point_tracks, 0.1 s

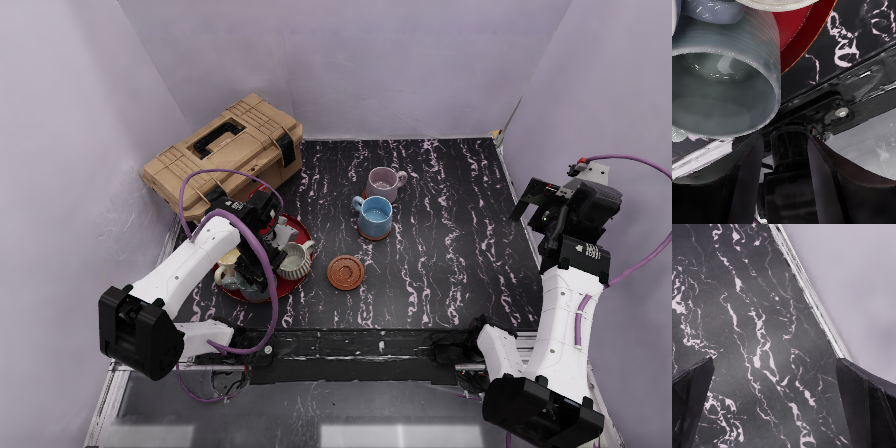R 473 -27 701, 41 -45 80, 90 37 -25, 91. L -193 149 766, 10 58 81, 83 40 -39, 32. Camera 852, -3 -51 -86
0: (550.5, 237.5, 0.605)
1: (517.2, 203.5, 0.714)
2: (568.7, 221.1, 0.687)
10: (242.1, 260.2, 0.669)
11: (266.4, 288.4, 0.756)
12: (251.2, 278.4, 0.776)

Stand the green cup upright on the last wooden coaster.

0: (550.8, 237.3, 0.603)
1: (517.7, 203.3, 0.712)
2: (569.5, 221.1, 0.684)
10: (243.1, 256.9, 0.673)
11: (268.0, 284.3, 0.761)
12: (253.1, 274.2, 0.782)
